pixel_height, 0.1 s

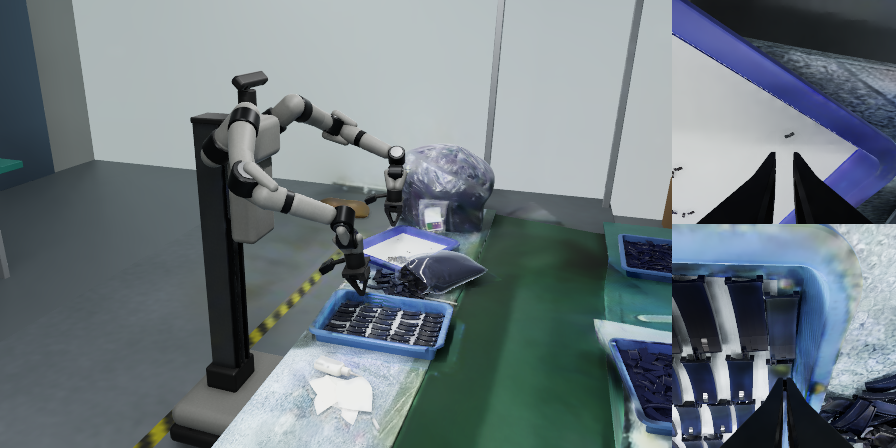R 75 784 1566, 19 98 4, 25 -8 96, 2. L 216 760 2093, 0 100 0, 17 0 99, 11. Camera 836, 0 34 94, 100 0 0

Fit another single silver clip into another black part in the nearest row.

R360294046500499502499 L394223078500500501501
